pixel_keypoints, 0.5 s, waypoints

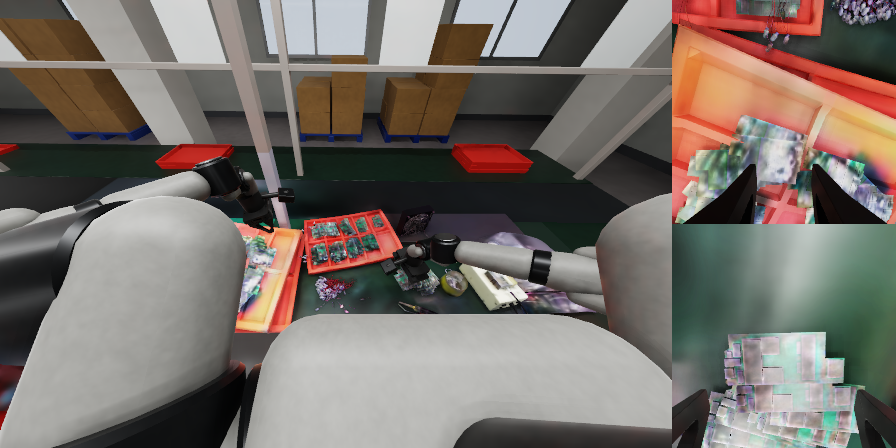R 250 179 680, 0 69 72, -30 -69 66, 77. L -202 8 574, 18 65 74, 27 69 -67, 29. Base. Camera 669, 1 -70 -72

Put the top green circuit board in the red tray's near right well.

R576552523573598520560563518 L414460499435514494434494505 B500500500
